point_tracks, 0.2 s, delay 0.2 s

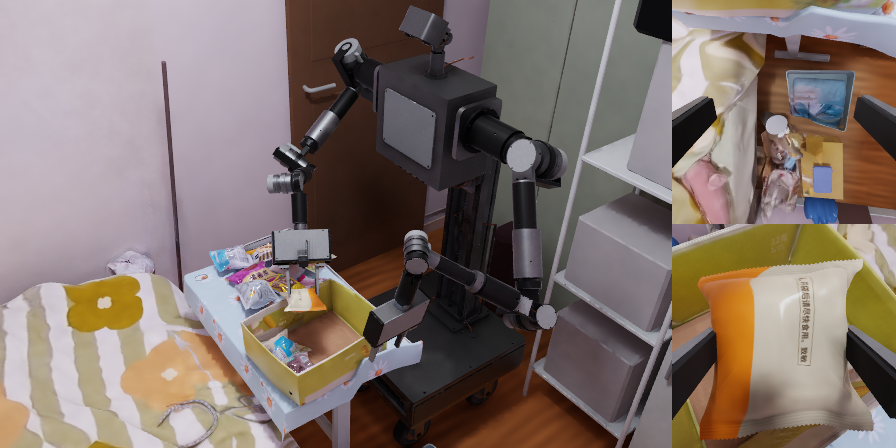R -86 178 1708, 5 99 -11, -99 3 -15, 64. L 117 301 1557, -18 75 64, 77 -30 56, 76. Camera 1316, 0 -83 -56
0: (301.2, 246.3, 1.720)
1: (319.1, 291.2, 1.714)
2: (287.1, 292.7, 1.701)
10: (397.0, 317.0, 1.480)
11: (399.5, 341.9, 1.584)
12: (370.1, 358.2, 1.530)

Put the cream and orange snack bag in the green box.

0: (311.8, 274.6, 1.707)
1: (336.3, 316.0, 1.714)
2: (308.1, 323.3, 1.677)
10: (395.9, 316.4, 1.483)
11: (398.2, 341.1, 1.587)
12: (369.0, 357.3, 1.534)
